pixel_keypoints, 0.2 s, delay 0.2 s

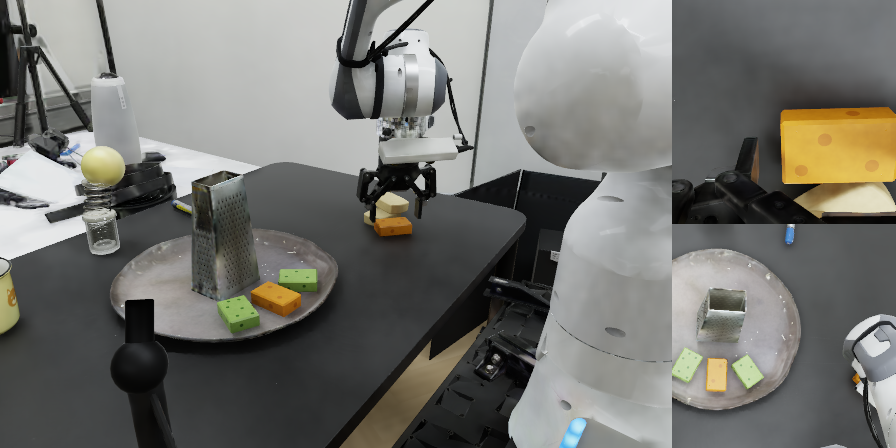R 115 -8 1025, 0 92 40, -98 8 -19, 88. Camera 427, 1 -92 -40

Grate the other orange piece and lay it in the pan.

R562404500587489501531496499
